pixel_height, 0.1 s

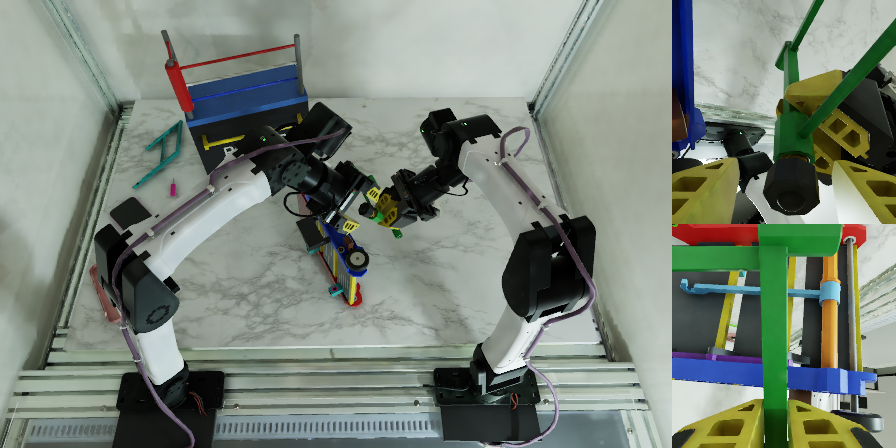R 91 738 439, -70 69 -21, 37 9 -93, 10. L 53 689 426, 63 78 4, 58 -51 63, 47. Camera 946, 0 87 50, 100 -1 0

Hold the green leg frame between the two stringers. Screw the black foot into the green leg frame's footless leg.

R383219208500500500490 L359208255519501518501
